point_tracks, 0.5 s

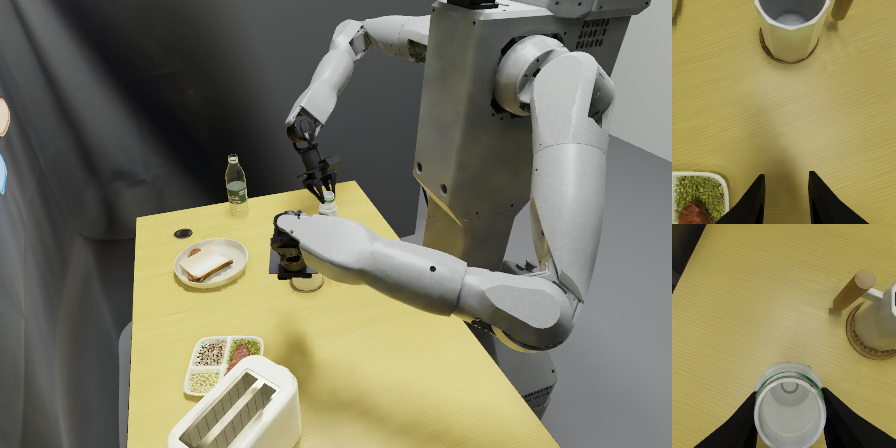R -25 -77 1297, 37 92 11, -77 37 -52, 38. L -88 113 1009, 0 46 89, 100 0 0, 26. Camera 854, 0 -83 -56
0: (311.8, 159.2, 1.284)
1: (334.9, 194.4, 1.312)
2: (319.5, 201.1, 1.282)
10: (292.9, 252.6, 0.902)
11: (307.5, 273.9, 1.009)
12: (287.0, 273.9, 1.009)

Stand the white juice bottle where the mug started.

0: (311.4, 154.2, 1.274)
1: (334.2, 190.0, 1.301)
2: (319.7, 196.2, 1.273)
10: (296.8, 264.1, 0.854)
11: (311.5, 286.0, 0.960)
12: (289.8, 286.1, 0.959)
